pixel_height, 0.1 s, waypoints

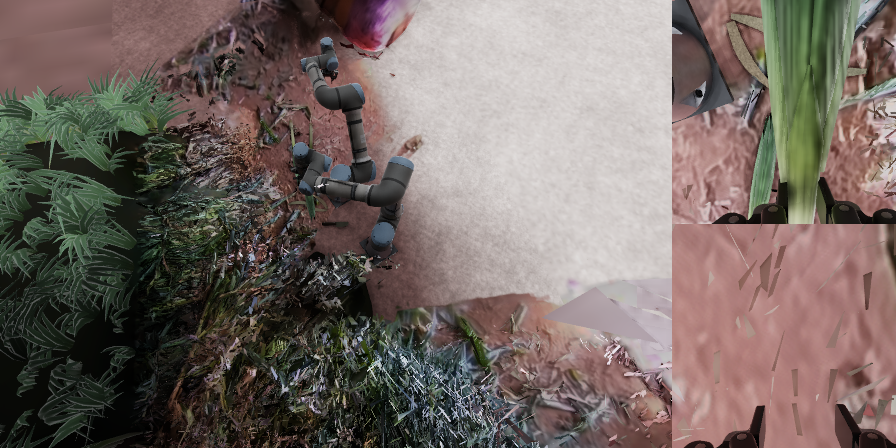R -55 1842 1817, 0 100 -1, -100 0 2, 51. L -179 1703 1023, -4 98 20, -97 1 -23, 23. Camera 1993, 0 92 39, 100 0 0

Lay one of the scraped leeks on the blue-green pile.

R328082151500500500499 L312185341502500501478
